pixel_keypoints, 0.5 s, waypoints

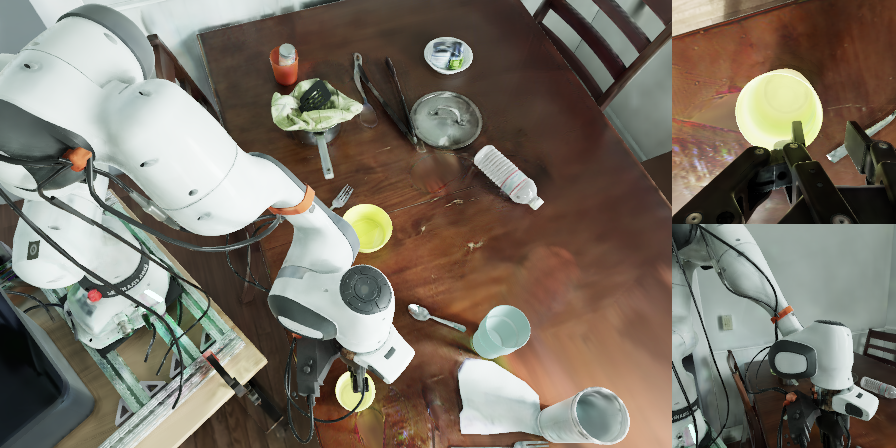R 36 269 943, -1 54 84, -7 -84 54, 36. Camera 1088, 0 -44 -90

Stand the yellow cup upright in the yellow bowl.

R521691540519740537518701533
